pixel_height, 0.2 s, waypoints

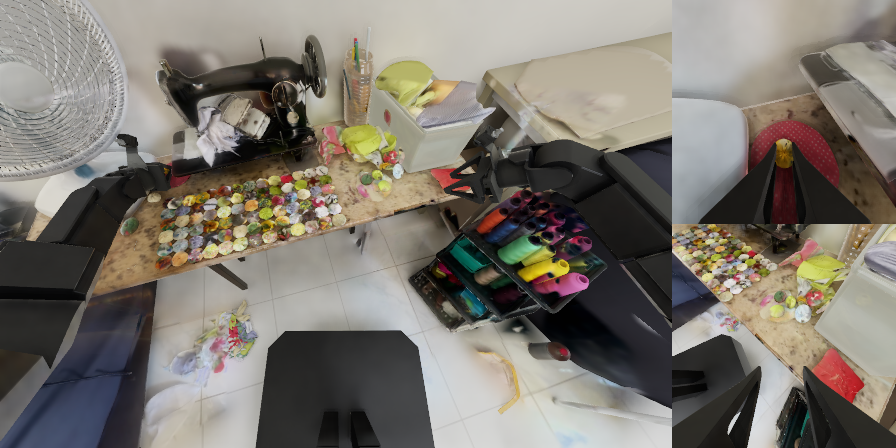R 264 400 339, -64 69 35, 48 0 87, 48. L -485 481 458, -1 53 85, 100 -1 2, 16. Base. Camera 500, 0 87 50, 100 0 0

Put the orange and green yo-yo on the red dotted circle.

R453182100500500500501 L167170019500500501522 B500500500
